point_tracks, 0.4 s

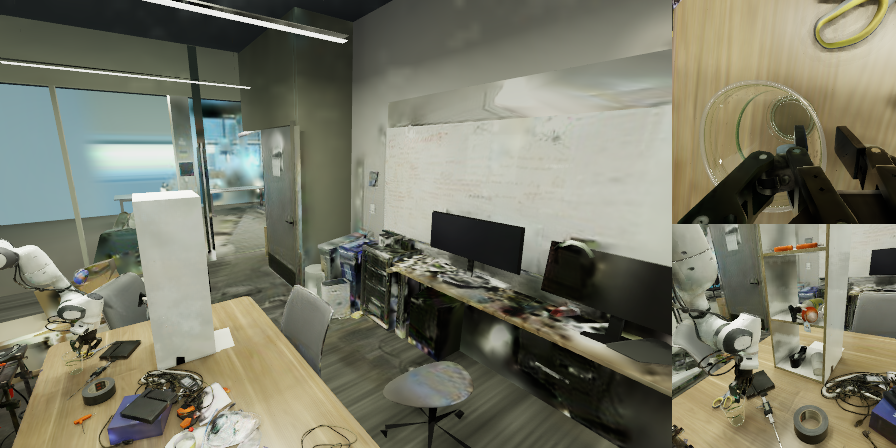R -1344 693 1664, -32 93 16, 70 13 70, 24. Camera 1152, 0 -97 -24
0: (87.7, 334.4, 1.645)
1: (77.9, 355.0, 1.649)
2: (88.4, 353.6, 1.679)

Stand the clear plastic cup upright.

0: (86.0, 329.6, 1.637)
1: (76.7, 350.4, 1.641)
2: (87.3, 349.0, 1.672)
